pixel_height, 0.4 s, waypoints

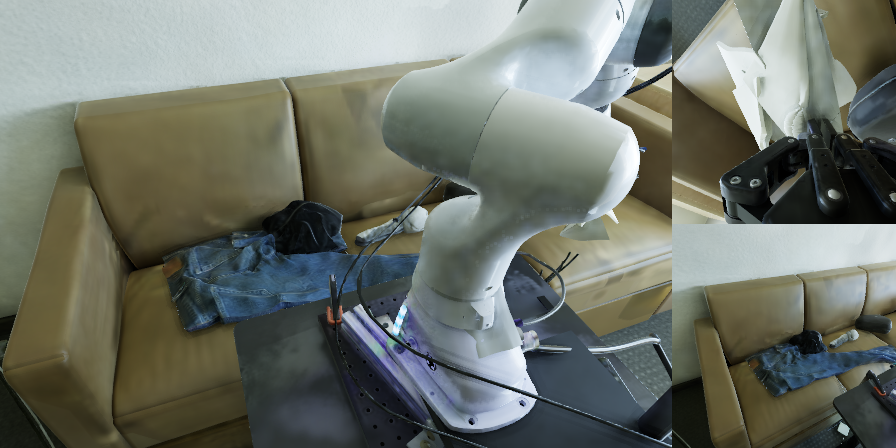R 660 669 977, 36 85 39, -91 23 35, 9. Camera 918, 0 65 76, 100 0 0

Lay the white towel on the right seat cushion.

R583194191501505499491
